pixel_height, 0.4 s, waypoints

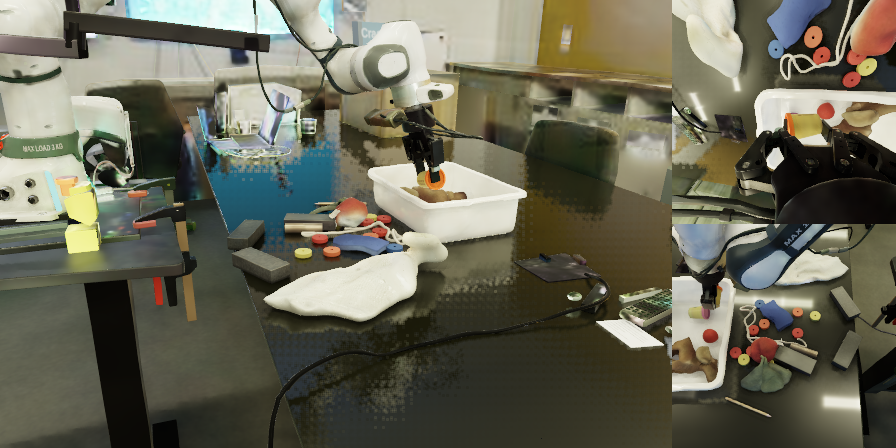R 214 321 1233, 23 97 -2, -36 11 93, 59. Camera 463, 0 33 94, 100 0 0

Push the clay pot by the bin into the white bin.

R443209062497503494461
